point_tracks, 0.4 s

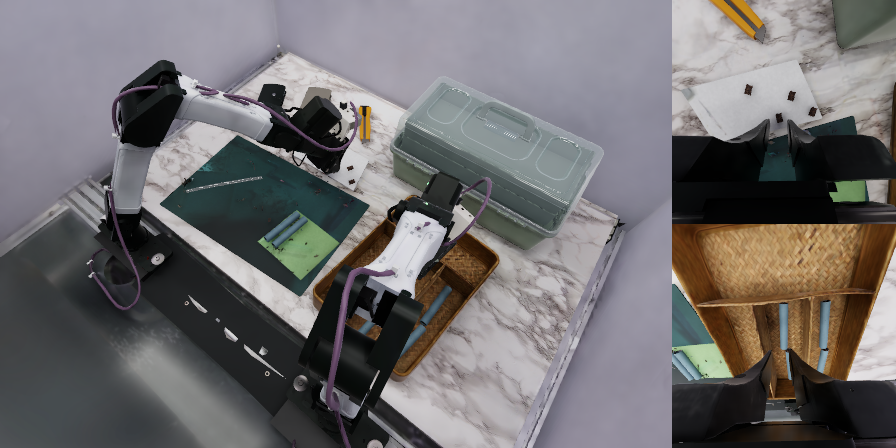R 157 83 810, 22 27 94, 66 66 -35, 25. L -7 -162 1013, 53 -1 85, 64 66 -39, 26. Camera 831, 0 -52 -85
0: (408.5, 252.0, 0.698)
1: (403.2, 256.2, 0.818)
2: (419.1, 271.4, 0.803)
10: (306.1, 155.2, 0.911)
11: (339.0, 167.0, 1.004)
12: (327.7, 156.6, 1.022)

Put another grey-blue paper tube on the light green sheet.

0: (403.2, 266.0, 0.740)
1: (399.3, 269.3, 0.860)
2: (414.7, 284.0, 0.843)
10: (306.8, 160.2, 0.924)
11: (338.8, 170.9, 1.018)
12: (327.2, 160.7, 1.036)
